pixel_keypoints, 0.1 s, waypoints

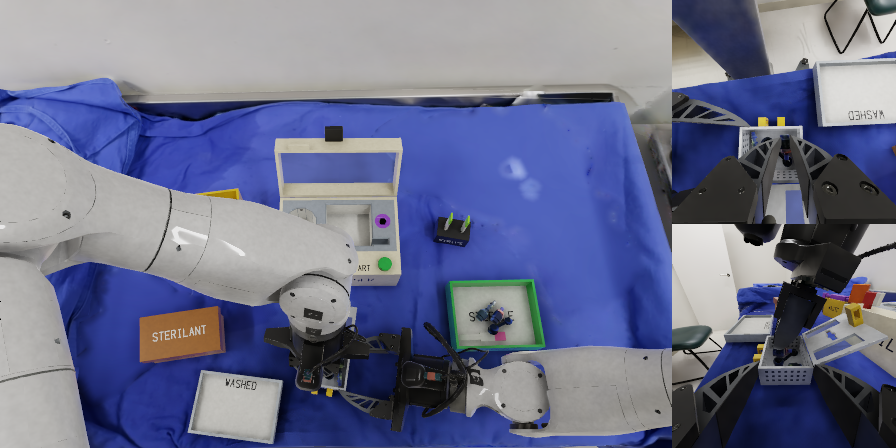R 22 232 772, -95 -4 31, 16 -92 37, 60. L -33 228 762, -6 66 75, -99 -14 5, 21. Camera 825, 0 -37 -93

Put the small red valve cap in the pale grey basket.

R590735501512738511516700491 L481655476472713478485717479
